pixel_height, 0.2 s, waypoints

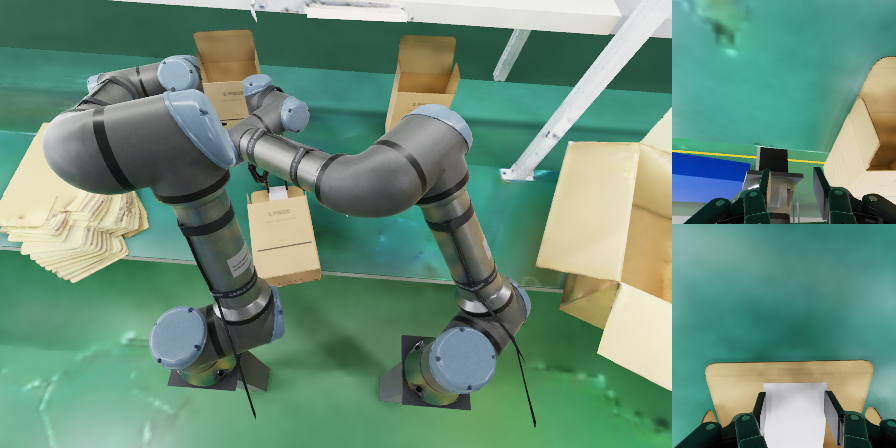R -155 920 614, 7 93 -35, 98 -1 19, 52. L -325 838 560, 13 71 -69, 98 0 19, 40. Camera 955, 2 88 47, 100 -2 0

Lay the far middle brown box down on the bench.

R278199029491499498490 L210186117500500500501
